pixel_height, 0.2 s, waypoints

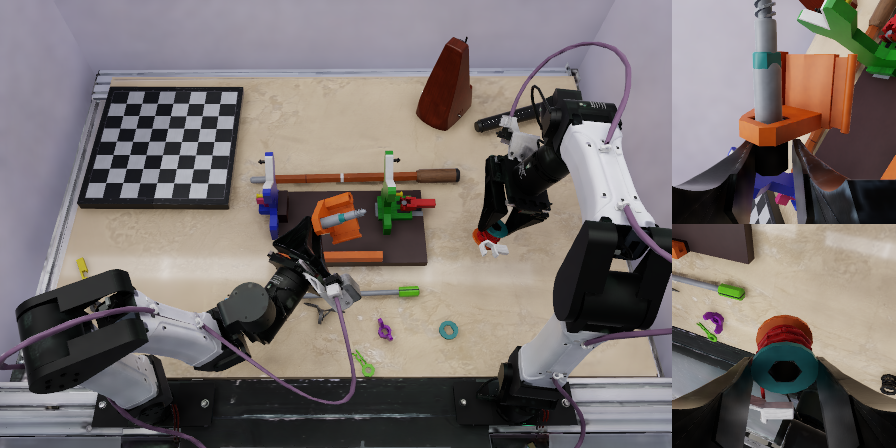R 265 810 437, -37 93 4, 93 37 3, 46. L -47 786 415, 56 -7 83, 49 84 -25, 25. Camera 957, -1 88 48, 100 1 0

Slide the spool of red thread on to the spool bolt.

R475220175483526514488 L312229172500500500488
